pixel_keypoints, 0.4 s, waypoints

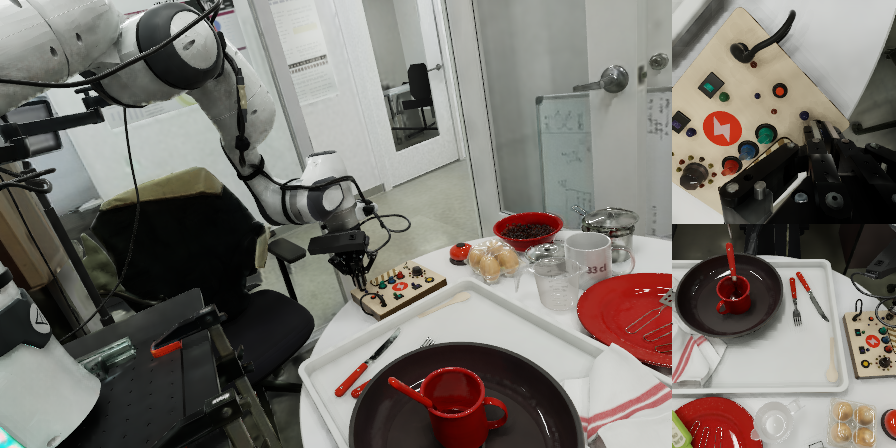R 62 148 1004, 27 89 35, -91 13 38, 8. Camera 551, -27 -90 -35

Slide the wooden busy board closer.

R499536481516599482508600480
